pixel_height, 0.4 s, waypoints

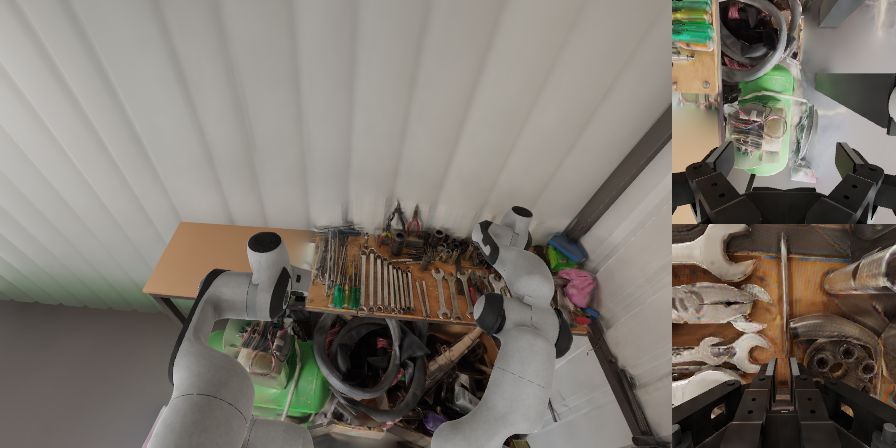R 657 1112 750, -1 100 -1, 10 1 100, 11. L -143 842 403, 1 100 0, -6 0 -100, 85. Camera 1146, 1 75 66, 100 -1 0

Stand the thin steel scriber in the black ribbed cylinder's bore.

R485265028500497500501
